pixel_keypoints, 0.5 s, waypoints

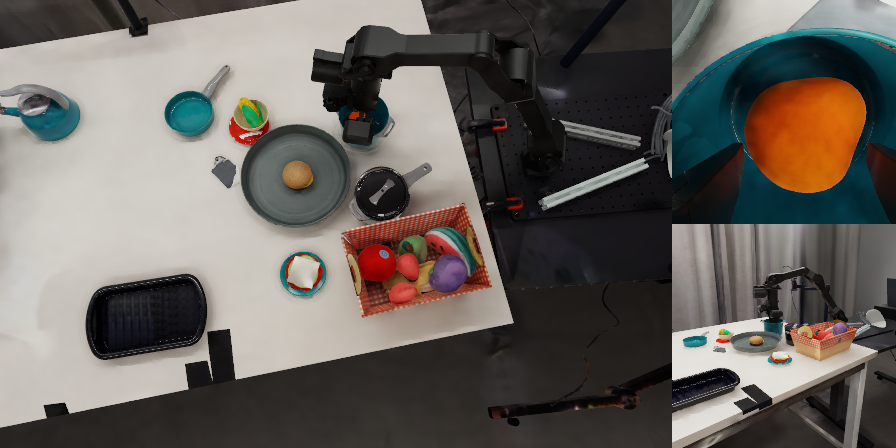R 60 -238 983, 0 25 97, 17 -95 25, 55. Camera 954, 0 -26 -97

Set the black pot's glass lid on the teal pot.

R546307393543383403533331408
